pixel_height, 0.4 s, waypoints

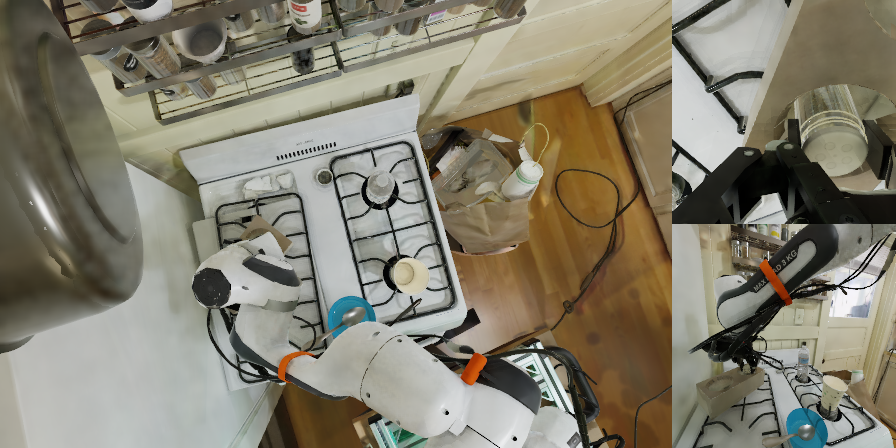R -172 1080 67, 8 97 25, -95 0 31, 43. Camera 1232, 0 99 11, 100 0 0

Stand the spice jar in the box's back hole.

R263247153500500500460
